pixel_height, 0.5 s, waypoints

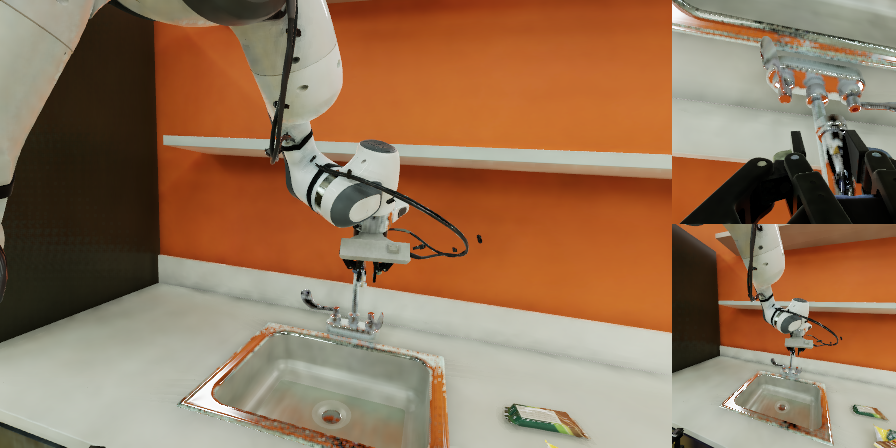R 89 247 773, 5 87 49, -100 1 7, 34. Camera 441, 1 16 99, 100 -6 0

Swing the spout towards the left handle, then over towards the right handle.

R380276189515468502499
